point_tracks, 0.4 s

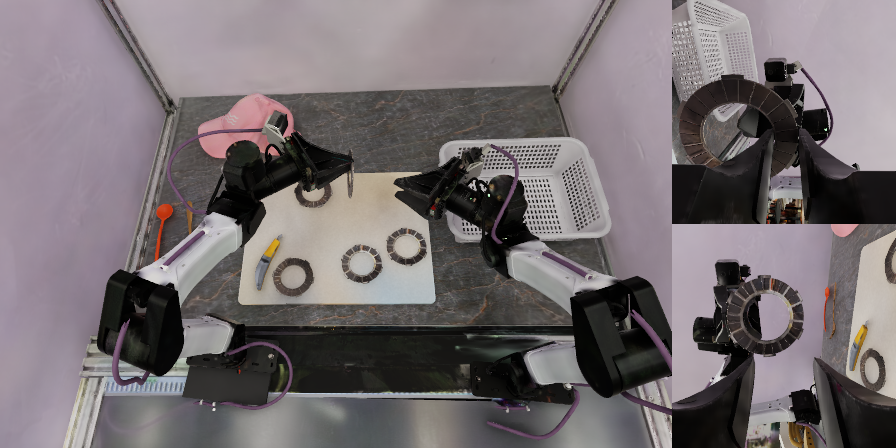R 133 -72 822, -78 -51 36, 16 39 91, 47. L 15 -118 796, 86 -45 22, 5 -36 -93, 19. Camera 945, -6 -45 -89
0: (457.7, 218.4, 0.779)
1: (403.5, 178.9, 0.792)
2: (403.9, 195.1, 0.853)
10: (287.6, 189.4, 0.769)
11: (344.5, 156.7, 0.777)
12: (343.2, 167.0, 0.814)

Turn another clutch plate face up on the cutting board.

0: (459.0, 215.4, 0.800)
1: (407.1, 175.7, 0.802)
2: (404.5, 191.6, 0.865)
10: (311.6, 188.5, 0.759)
11: (370.8, 159.1, 0.763)
12: (370.7, 164.9, 0.781)
